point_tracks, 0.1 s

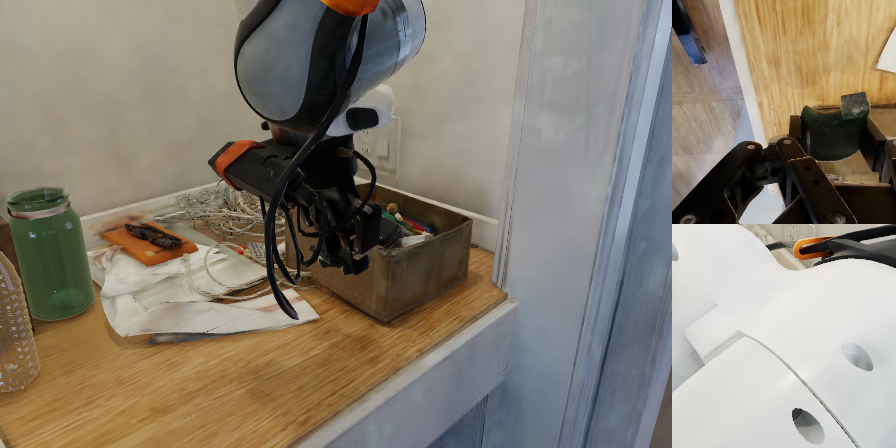R 12 42 673, 20 83 52, -63 -30 72, 46. Camera 424, 0 -92 -39
0: (325.4, 171.3, 0.611)
1: (363.8, 267.9, 0.649)
2: (329.1, 249.1, 0.697)

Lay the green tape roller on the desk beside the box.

0: (320.2, 210.6, 0.627)
1: (347.6, 296.0, 0.680)
2: (334.8, 288.0, 0.698)
